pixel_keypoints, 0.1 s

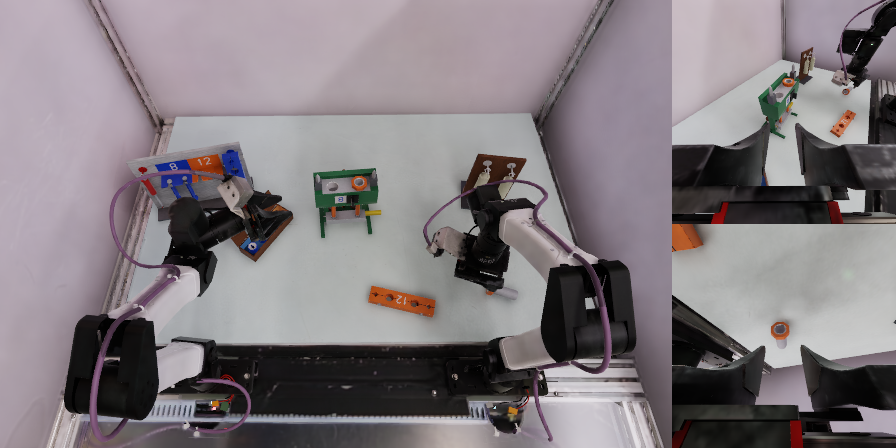R 352 117 961, 6 50 86, 32 -83 46, 56. L -114 -38 882, 84 -47 26, 54 73 -43, 39. Camera 960, -1 -51 -86

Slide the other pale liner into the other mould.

R668547508652606504657562506 L393514502451487505439460502
